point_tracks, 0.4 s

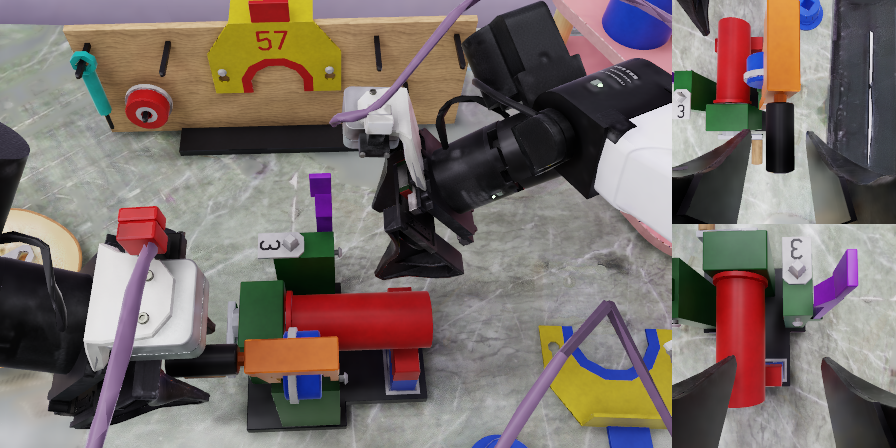R 43 9 596, -79 33 51, -3 -85 52, 68. L -95 92 437, 81 25 53, 2 89 -45, 46. Camera 706, -1 -51 -86
0: (502.9, 187.1, 0.535)
1: (386.1, 276.7, 0.573)
2: (380.0, 194.5, 0.619)
10: (4.5, 330.5, 0.374)
11: (191.9, 408.3, 0.423)
12: (199.7, 312.6, 0.452)

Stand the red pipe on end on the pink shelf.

0: (496.1, 216.2, 0.510)
1: (406.3, 318.5, 0.574)
2: (401.0, 231.9, 0.620)
10: (-75.1, 309.9, 0.381)
11: (117.7, 395.3, 0.421)
12: (134.8, 301.1, 0.452)
